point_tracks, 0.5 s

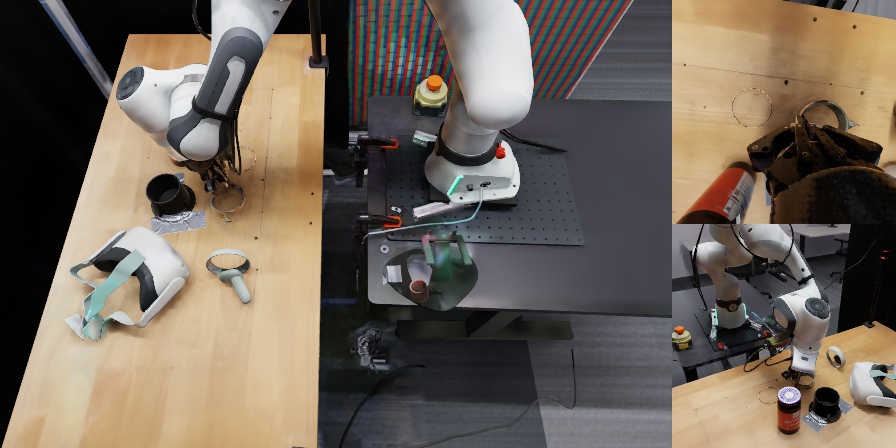R -258 -94 1027, 27 43 86, 11 88 -47, 5. Camera 904, -1 -45 -89
0: (200.4, 156.3, 0.924)
1: (227.9, 180.4, 1.033)
2: (227.8, 189.0, 1.021)

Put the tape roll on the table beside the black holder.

0: (199.2, 160.4, 0.930)
1: (226.5, 184.0, 1.039)
2: (226.3, 191.0, 1.030)
